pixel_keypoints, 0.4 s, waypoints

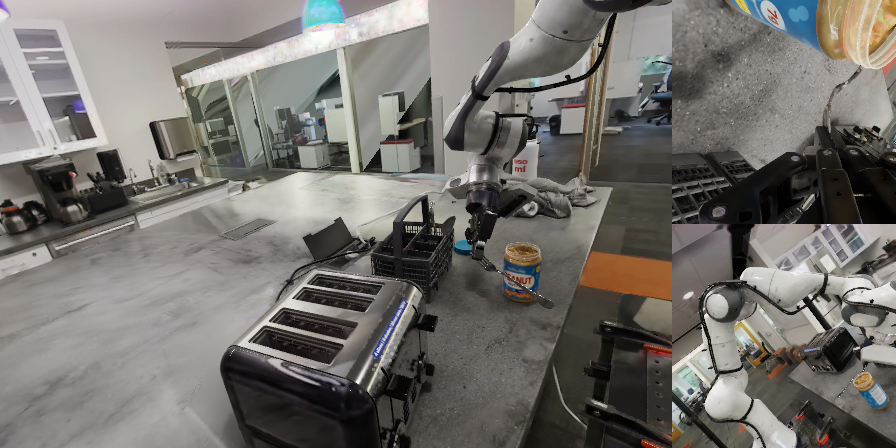R 324 70 785, -22 90 -36, 2 -37 -93, 2. Camera 502, -14 -92 -35

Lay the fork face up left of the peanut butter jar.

R642506543642574528645571538
